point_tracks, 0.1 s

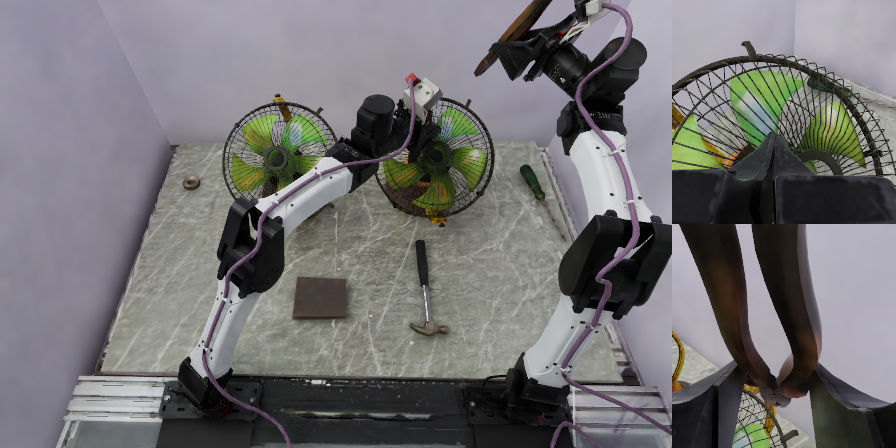R 320 -339 735, -60 -76 25, 79 -53 29, 46. L 215 -205 853, 84 -43 34, 54 69 -48, 0. Camera 872, -3 -57 -82
0: (556.8, 84.4, 0.705)
1: (496.9, 47.9, 0.725)
2: (520.5, 33.8, 0.745)
10: (392.1, 148.8, 0.813)
11: (439.4, 131.2, 0.848)
12: (433.2, 125.8, 0.858)

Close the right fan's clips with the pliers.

0: (551.1, 84.2, 0.732)
1: (499.4, 48.9, 0.770)
2: (506.5, 44.6, 0.775)
10: (391.6, 156.2, 0.828)
11: (437.0, 142.2, 0.871)
12: (431.0, 137.1, 0.881)
